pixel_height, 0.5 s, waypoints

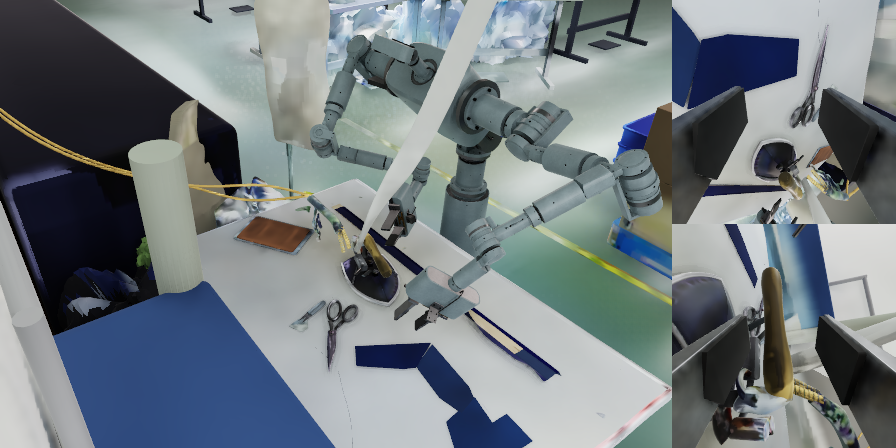R 161 1050 1474, -41 11 -91, -24 -97 -1, 53. L 182 1035 1092, -53 82 22, -84 -54 0, 56. Camera 1185, 0 56 83, 100 0 0

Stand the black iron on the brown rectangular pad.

R389246118501519531499 L409319150500500500499
